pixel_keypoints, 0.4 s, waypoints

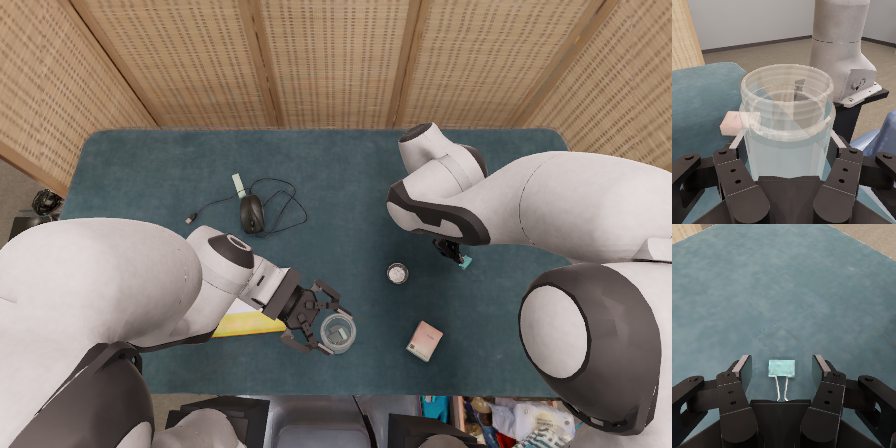R 305 58 853, 48 71 52, -69 67 -28, 54. L 2 215 722, 81 56 15, -50 81 -32, 64. Camera 883, 0 -37 -93

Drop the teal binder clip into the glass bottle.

R615499541638538536622565540 L451614500495677509506647491
